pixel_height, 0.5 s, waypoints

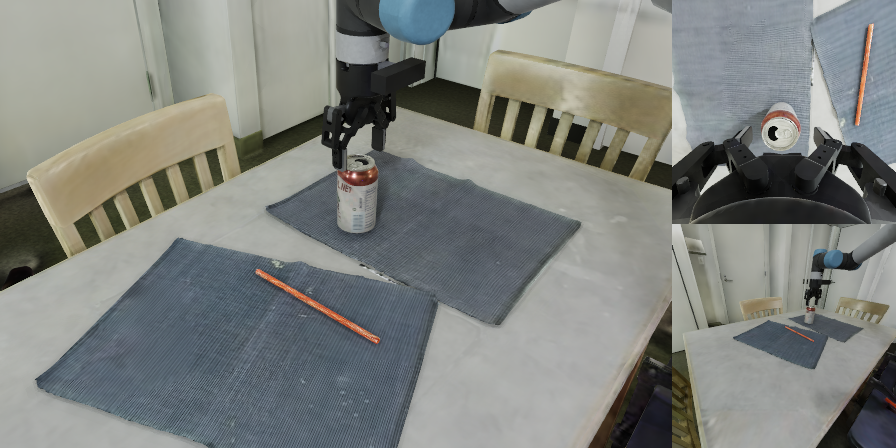R 37 416 819, 0 100 -1, -67 -1 -74, 85. Camera 556, 0 55 83, 100 0 0

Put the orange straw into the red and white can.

R344141185500500500466
